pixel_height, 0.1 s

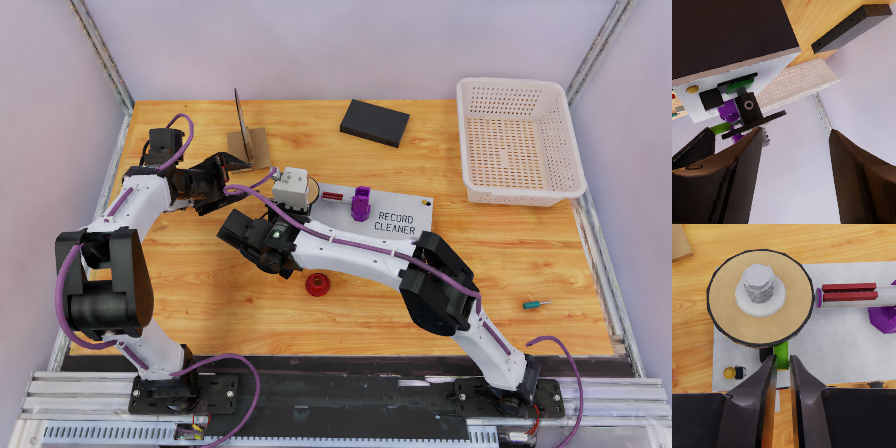R -73 835 502, 21 41 89, 98 -4 -22, 10. L -183 817 573, 53 71 47, -26 -39 88, 51. Camera 974, 0 87 50, 100 0 0

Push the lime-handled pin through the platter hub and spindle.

R294220129497497502490 L248180158500500500501
